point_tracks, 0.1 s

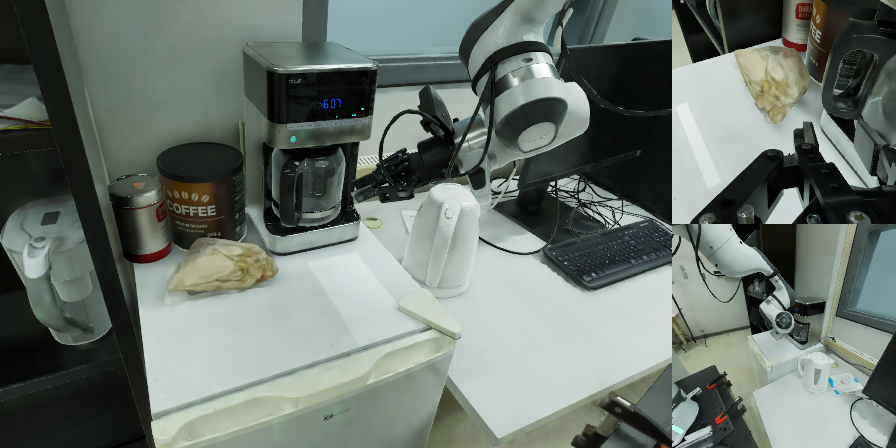R 41 -57 726, -88 33 35, 10 -58 81, 34. Camera 657, 7 -84 -54
0: (428.8, 163.5, 0.685)
1: (359.7, 199.0, 0.705)
2: (361.5, 182.1, 0.748)

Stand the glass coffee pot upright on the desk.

0: (420.7, 166.0, 0.689)
1: (350.6, 197.1, 0.712)
2: (355.6, 182.7, 0.757)
